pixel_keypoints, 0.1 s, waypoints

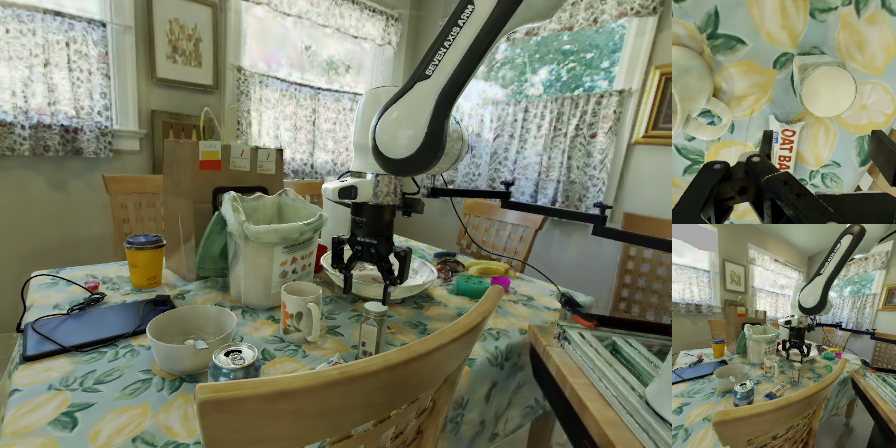R 53 128 627, -7 98 20, 86 16 -48, 72. Camera 384, 7 -98 -21

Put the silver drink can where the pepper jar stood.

R501490370466590381528614373
